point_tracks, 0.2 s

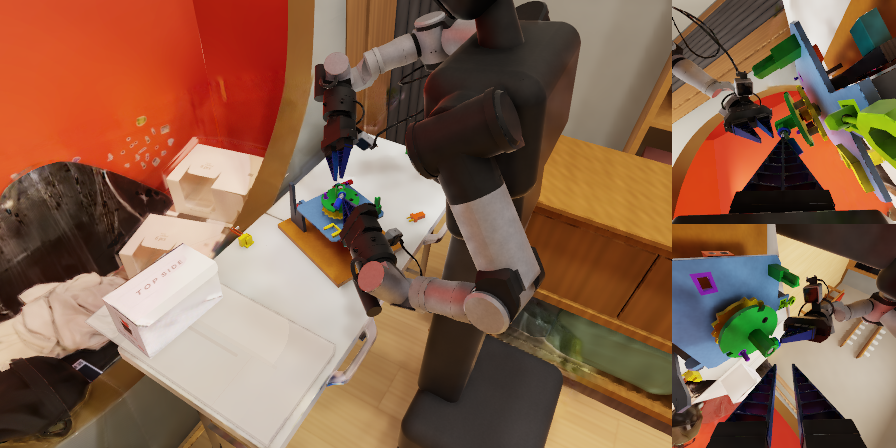R 7 -119 1183, 4 98 -21, 57 -19 -80, 24. L 24 -56 1179, -26 -65 71, -45 73 51, 0. Camera 942, 0 -73 -68
0: (337.2, 131.6, 1.208)
1: (333.9, 178.8, 1.201)
2: (344.0, 174.0, 1.166)
10: (360.0, 233.5, 1.094)
11: (343.8, 204.4, 1.184)
12: (347.5, 198.3, 1.174)

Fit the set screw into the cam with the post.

0: (327.4, 138.8, 1.208)
1: (329.8, 186.2, 1.203)
2: (339.3, 180.7, 1.167)
10: (360.0, 233.6, 1.094)
11: (343.9, 204.5, 1.184)
12: (347.6, 198.4, 1.174)
